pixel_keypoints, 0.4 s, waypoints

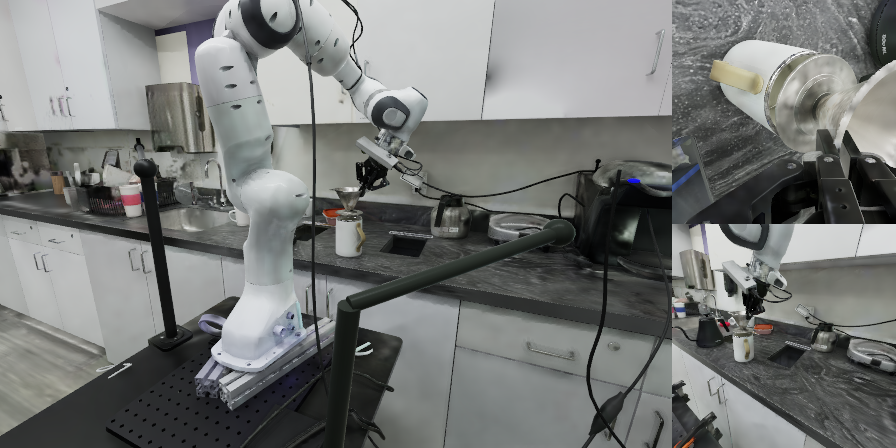R 85 -105 1036, -43 76 49, -73 -61 31, 8. Camera 389, 0 -97 -26

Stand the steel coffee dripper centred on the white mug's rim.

R542415503526463505523459502
